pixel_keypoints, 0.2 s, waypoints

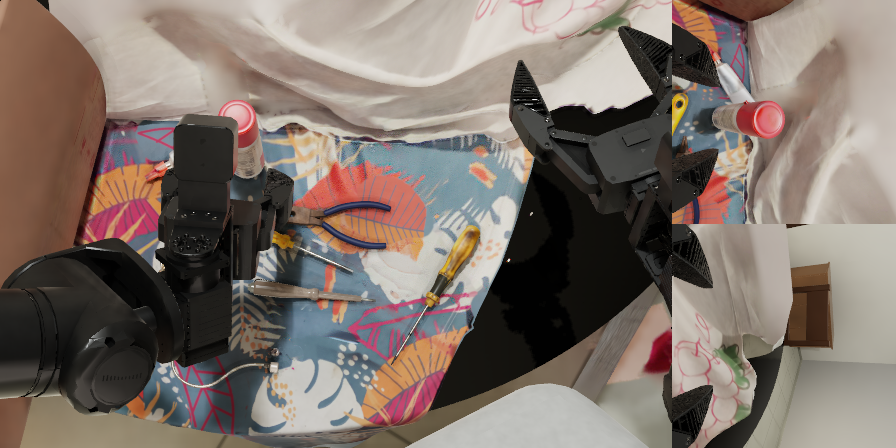R 206 -164 945, -32 -83 45, 94 -32 8, 92. L -99 -51 1041, 5 -46 89, 100 9 -2, 63. Camera 1088, 0 -25 -97

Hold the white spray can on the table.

L384499512447423510360412511
